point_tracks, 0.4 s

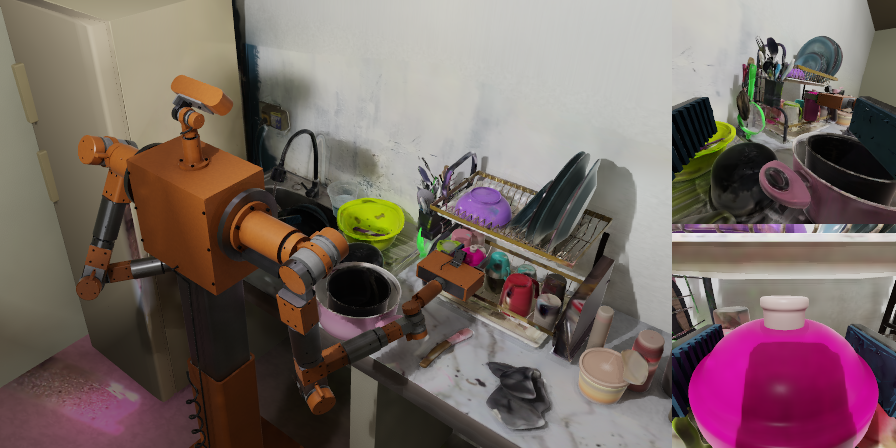R 382 86 1830, 67 -43 60, 74 38 -55, 76. L -115 7 1913, 98 -18 -4, 5 46 -89, 87. Camera 1451, 0 -83 -56
0: (448.8, 275.6, 1.758)
1: (458.6, 248.0, 1.857)
2: (488.3, 262.0, 1.803)
10: (256.1, 234.1, 1.917)
11: (296.3, 235.2, 1.865)
12: (296.4, 218.2, 1.960)

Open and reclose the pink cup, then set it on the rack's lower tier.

0: (453.4, 272.6, 1.773)
1: (468.8, 248.3, 1.862)
2: (486.2, 256.3, 1.830)
10: (256.1, 234.9, 1.918)
11: (296.4, 236.0, 1.865)
12: (296.4, 219.0, 1.961)
